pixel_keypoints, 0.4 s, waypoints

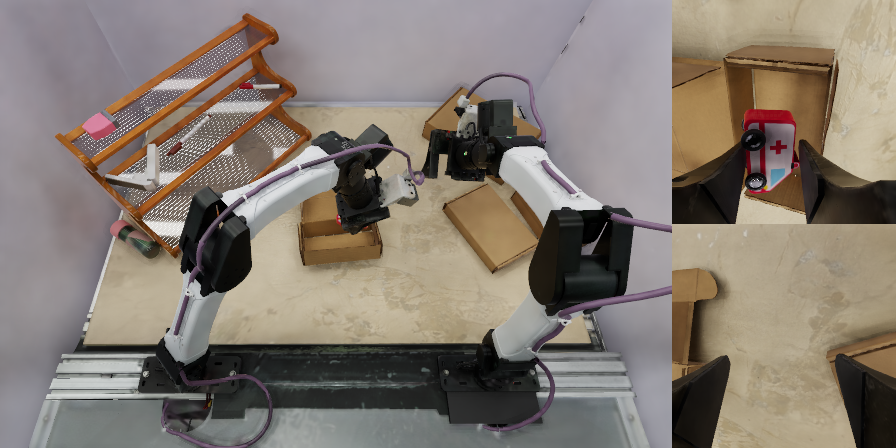R 245 -121 904, -29 -12 95, 95 3 30, 87. L 42 -7 863, 32 43 85, 13 86 -49, 42. Camera 861, 1 -48 -88

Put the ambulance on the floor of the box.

R636423500585421501622426499 L502474538520521540517499527
